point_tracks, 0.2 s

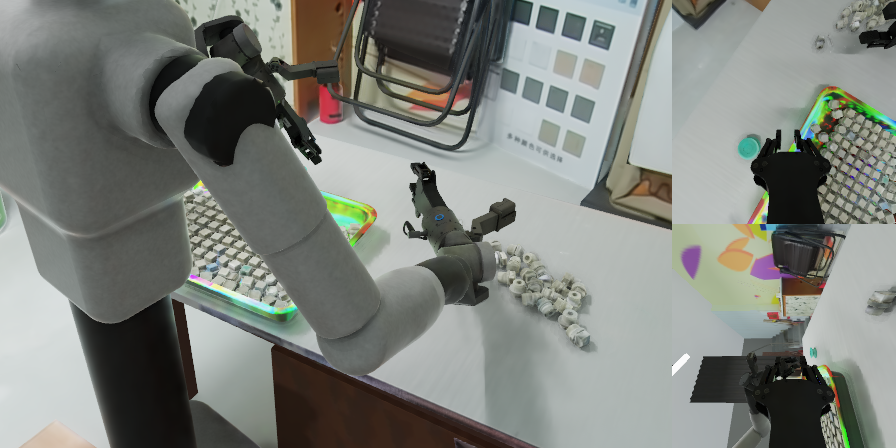R 144 -83 1249, -19 -55 81, 1 83 56, 35. L -39 -138 1381, 54 68 49, 2 58 -82, 24. Camera 777, 0 -83 -56
0: (436.4, 213.7, 1.151)
1: (417.0, 164.4, 1.233)
2: (415.2, 190.9, 1.264)
10: (280.9, 108.5, 1.321)
11: (316.1, 160.2, 1.362)
12: (316.1, 149.1, 1.399)

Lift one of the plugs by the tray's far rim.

0: (436.5, 213.8, 1.151)
1: (417.0, 164.6, 1.234)
2: (415.2, 190.7, 1.264)
10: (288.8, 117.2, 1.296)
11: (324.1, 170.1, 1.335)
12: (324.5, 158.9, 1.371)
